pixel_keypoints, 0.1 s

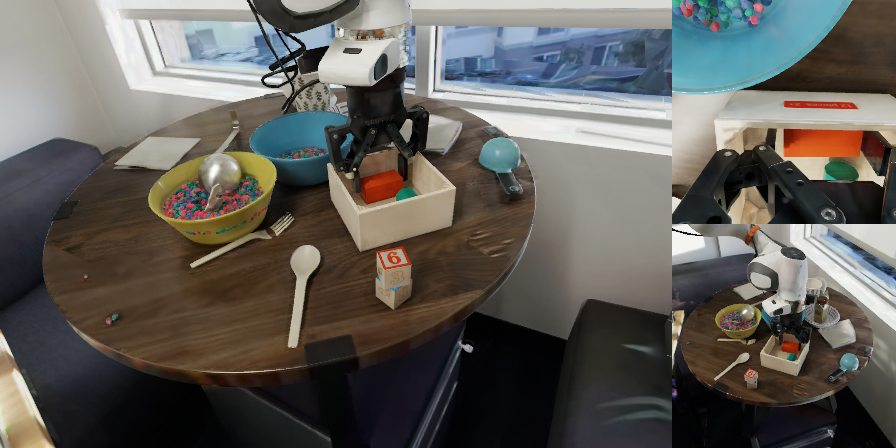R 63 -62 615, 10 79 61, 95 -26 18, 69. Camera 362, -10 -79 -61

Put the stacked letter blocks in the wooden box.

R538316498514445499568424498
